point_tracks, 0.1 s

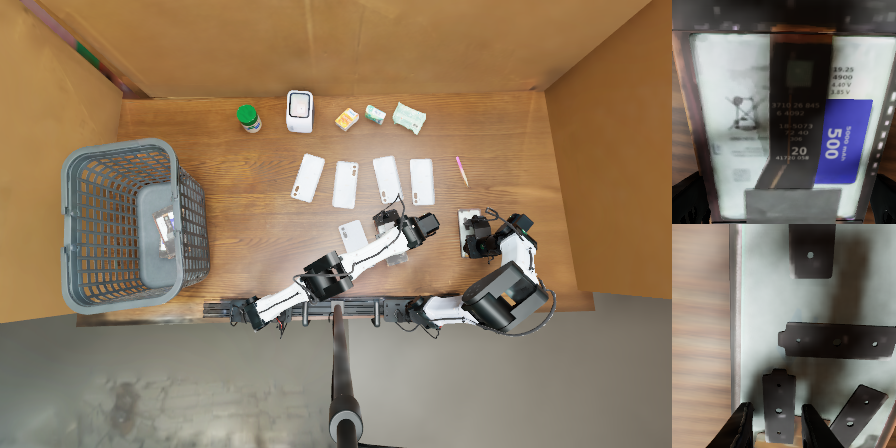R 456 83 996, -4 16 99, 99 -11 6, 24. L 192 62 995, 0 15 99, 96 -26 4, 76. Camera 1019, 0 -15 -99
0: (489.5, 245.3, 0.878)
1: (463.5, 249.0, 0.995)
2: (475.9, 247.5, 0.998)
10: (399.9, 238.5, 0.876)
11: (405.8, 238.4, 0.997)
12: (378.9, 245.9, 0.993)

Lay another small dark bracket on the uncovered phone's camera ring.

0: (489.1, 245.5, 0.881)
1: (463.1, 249.4, 0.998)
2: (475.4, 247.9, 1.001)
10: (398.0, 239.2, 0.884)
11: (402.6, 239.3, 1.005)
12: (377.9, 246.4, 1.000)
